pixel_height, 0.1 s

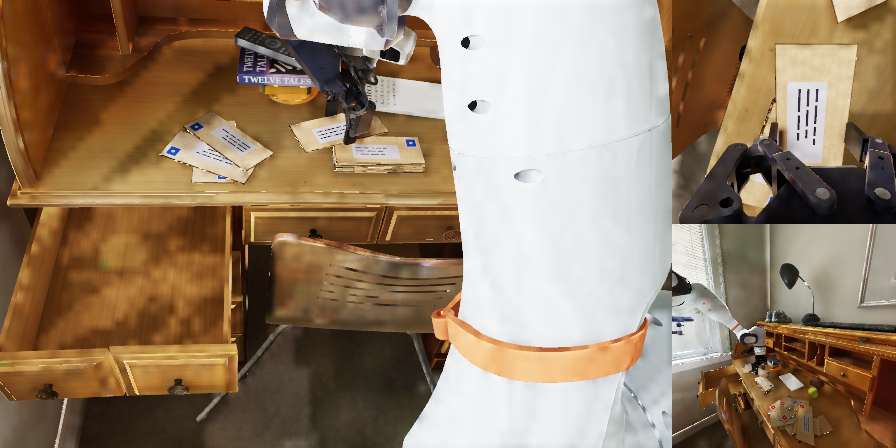R 82 647 764, -2 100 -1, -45 0 90, 69. Camera 713, 9 76 64, 99 -11 0

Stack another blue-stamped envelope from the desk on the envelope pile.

R358131062500519500471
